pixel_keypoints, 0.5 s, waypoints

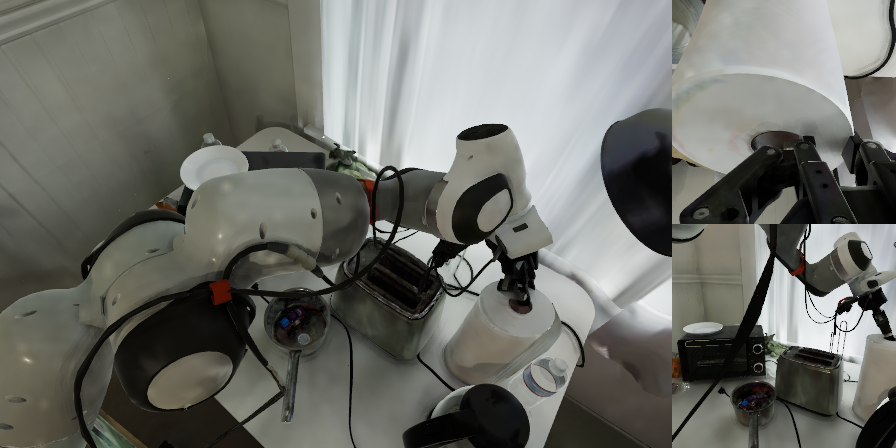R 353 131 709, 43 77 47, 58 -64 50, 25. Camera 913, 0 -62 -79

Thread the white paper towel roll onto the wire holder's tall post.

R679489388695570414696557400
